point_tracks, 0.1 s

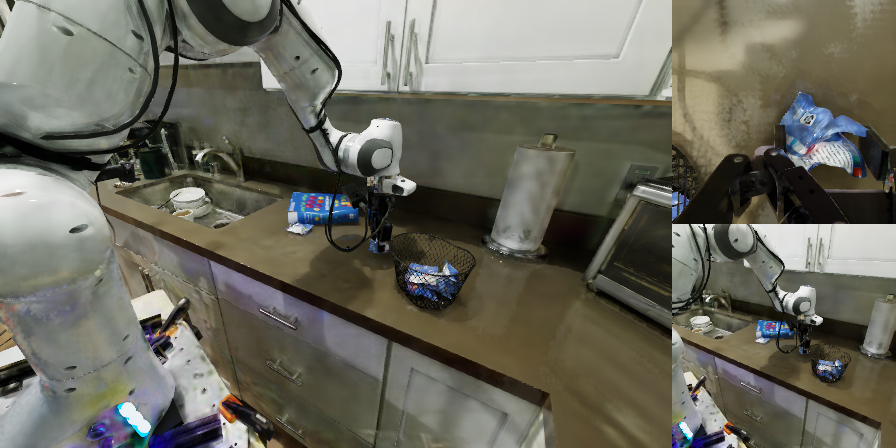R 123 60 817, 0 91 41, -19 -40 90, 57. Camera 448, 1 -89 -45
0: (380.2, 206.4, 0.768)
1: (381.8, 250.5, 0.783)
2: (373.4, 238.5, 0.852)

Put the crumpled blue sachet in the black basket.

0: (383.5, 192.4, 0.729)
1: (383.0, 235.1, 0.767)
2: (379.9, 228.9, 0.800)
